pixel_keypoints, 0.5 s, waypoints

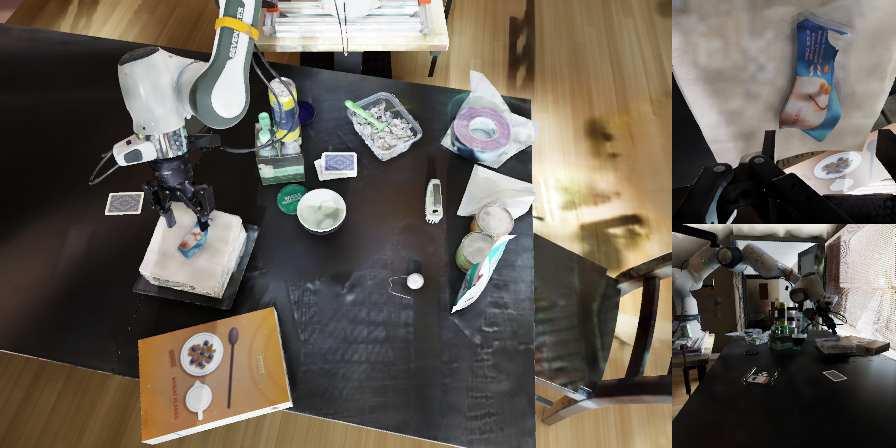R -310 5 902, 5 84 54, 97 10 -24, 72. Camera 950, 0 -46 -89

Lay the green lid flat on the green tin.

R378410434365479450396505435
